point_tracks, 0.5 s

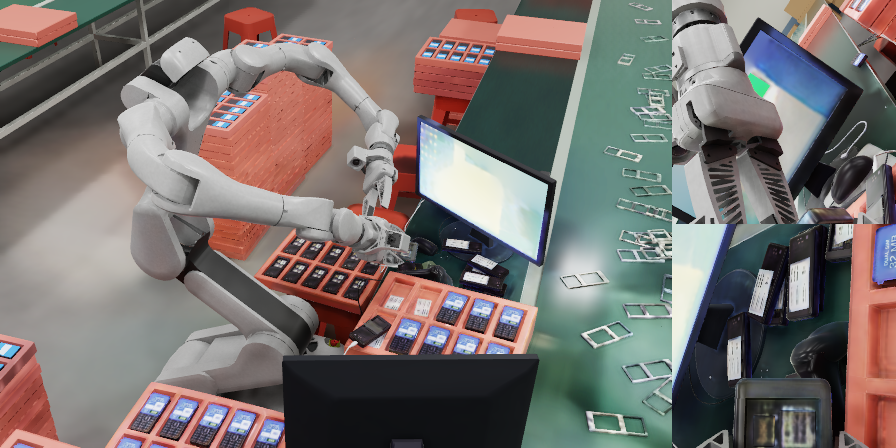R 156 61 1781, 49 19 85, -21 97 -10, 47. L 100 -29 1840, -9 64 -76, -55 60 58, 63. Camera 1266, 0 -83 -56
0: (378.5, 241.0, 1.678)
1: (403.0, 235.9, 1.784)
2: (397.5, 262.7, 1.777)
10: (378.0, 183.6, 1.932)
11: (366.4, 222.4, 1.864)
12: (385.6, 202.1, 1.816)

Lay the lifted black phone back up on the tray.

0: (399.8, 234.3, 1.714)
1: (422.4, 249.2, 1.813)
2: (416.3, 270.3, 1.787)
10: (383.5, 181.1, 1.934)
11: (374.4, 221.9, 1.872)
12: (401.8, 207.1, 1.836)
